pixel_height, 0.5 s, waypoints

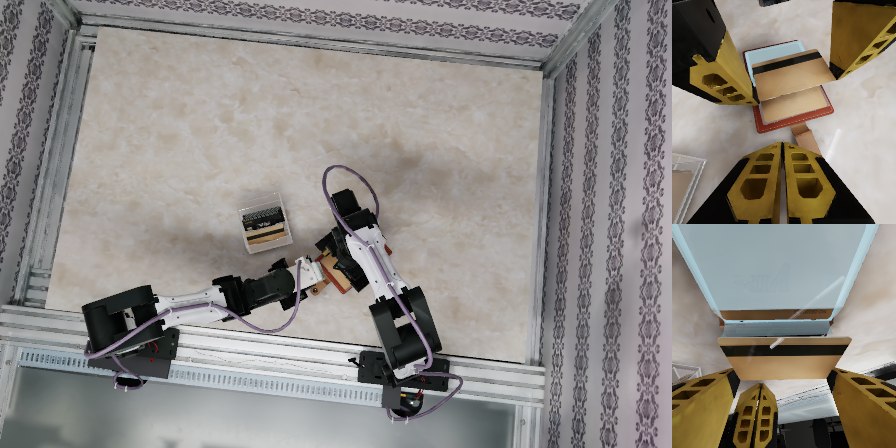R 9 1408 154, -19 95 -24, 67 -5 -74, 84. L -61 1419 138, 65 70 30, 42 0 -91, 0. Camera 1451, 0 98 18, 100 0 0

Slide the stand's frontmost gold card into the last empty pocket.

R342267028502499502494 L316271028500493501500
